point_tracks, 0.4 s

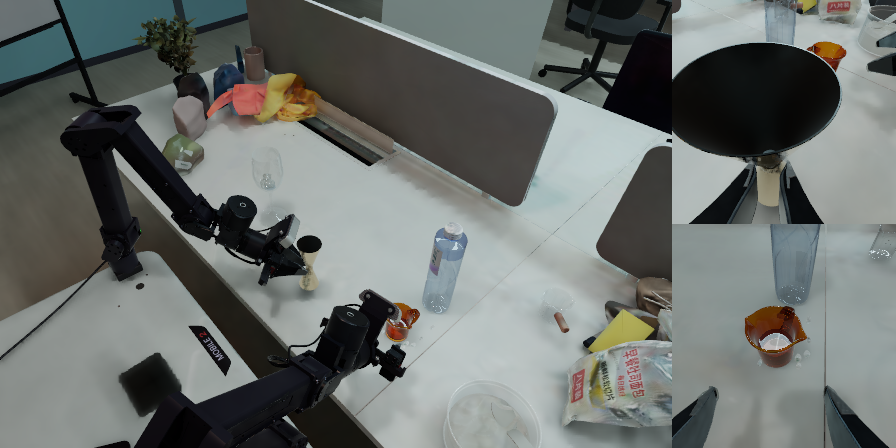R 82 211 881, 50 -5 86, 79 44 -43, 76. L -69 93 1006, 89 41 21, -15 68 -72, 18. Camera 838, 0 -73 -69
0: (348.8, 354.2, 0.777)
1: (358.8, 322.1, 0.902)
2: (400.6, 349.7, 0.860)
10: (253.0, 244.8, 0.981)
11: (302.5, 274.0, 0.992)
12: (306.0, 260.7, 1.020)

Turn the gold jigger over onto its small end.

0: (348.8, 354.1, 0.777)
1: (358.7, 321.9, 0.902)
2: (400.7, 349.6, 0.860)
10: (253.3, 244.3, 0.980)
11: (304.0, 269.9, 0.997)
12: (305.8, 263.0, 1.012)
